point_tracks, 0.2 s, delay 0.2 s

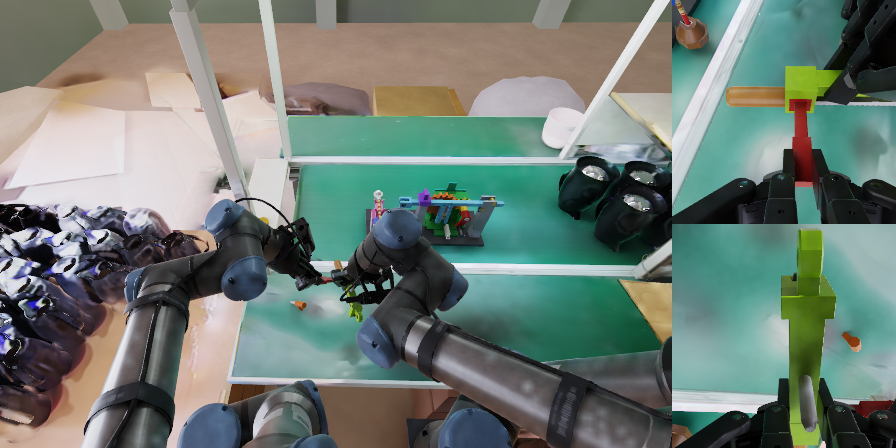R 32 152 836, -25 48 84, -95 5 -32, 19. L -48 136 837, 55 48 68, 27 67 -69, 14. Camera 914, -1 -65 -76
0: (364.4, 266.7, 0.735)
1: (356.0, 283.9, 0.842)
2: (341.6, 285.6, 0.830)
10: (286.0, 258.4, 0.755)
11: (318.6, 283.5, 0.825)
12: (315.5, 272.9, 0.849)

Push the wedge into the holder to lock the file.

0: (364.4, 266.7, 0.735)
1: (352.6, 284.3, 0.839)
2: (345.1, 285.1, 0.833)
10: (288.1, 258.3, 0.758)
11: (319.8, 281.3, 0.832)
12: (317.9, 275.1, 0.846)
